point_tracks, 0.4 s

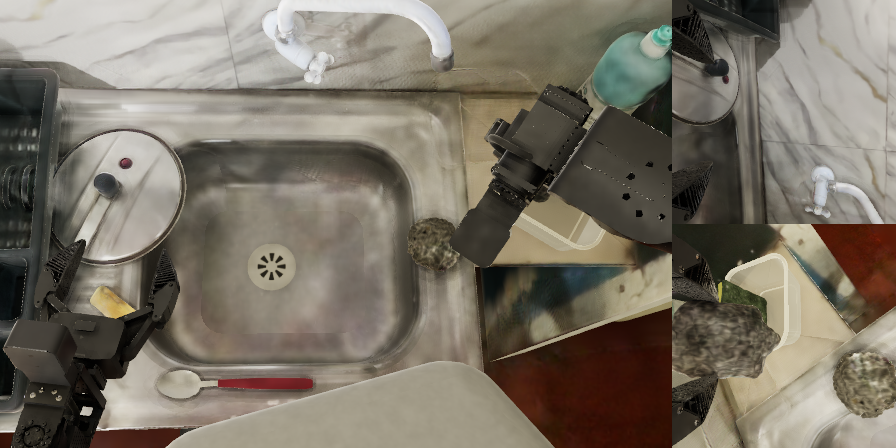R 253 -80 776, 29 -3 96, -81 -55 23, 73. L -252 20 744, 9 -80 59, 99 12 1, 92. Camera 992, 4 -31 -95
0: (539.6, 153.2, 0.661)
1: (570.0, 180.1, 0.766)
2: (505.2, 141.6, 0.786)
10: (94.2, 330.9, 0.673)
11: (172.9, 246.5, 0.744)
12: (80.1, 235.1, 0.743)

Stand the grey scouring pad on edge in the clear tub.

0: (567.7, 167.8, 0.665)
1: (605.6, 174.0, 0.762)
2: (538.5, 149.1, 0.788)
